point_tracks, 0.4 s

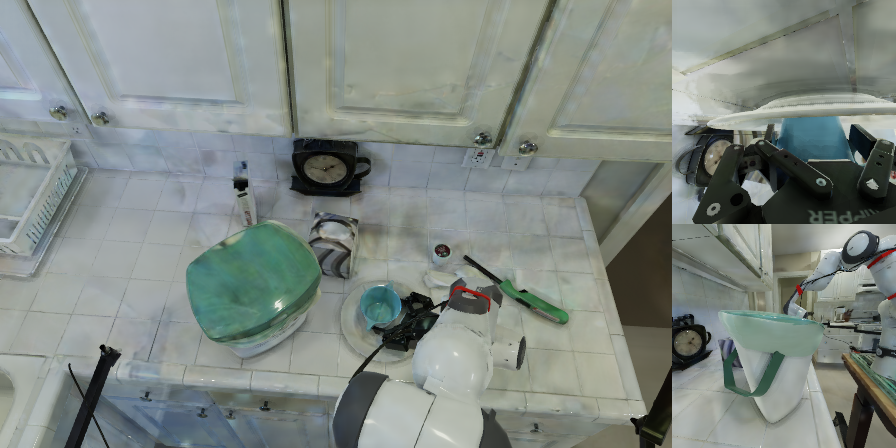R 115 221 1207, -73 -10 67, -54 68 -49, 89. Camera 1136, 0 -58 -81
0: (425.2, 326.3, 1.126)
1: (393.9, 297.7, 1.233)
2: (371.8, 332.0, 1.180)

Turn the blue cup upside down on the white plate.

0: (425.9, 326.2, 1.126)
1: (394.7, 297.7, 1.233)
2: (372.4, 331.8, 1.179)
